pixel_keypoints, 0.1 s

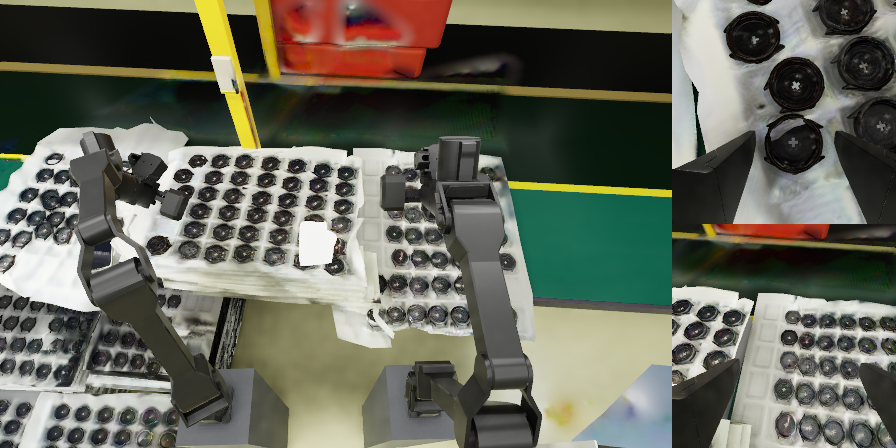R 167 -76 731, -5 -30 95, 100 -2 4, 86. L -400 -56 905, 20 12 97, 92 33 -23, 55. Camera 848, 1 -53 -85

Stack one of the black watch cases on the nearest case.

R606463500 L300455513350478510322462512
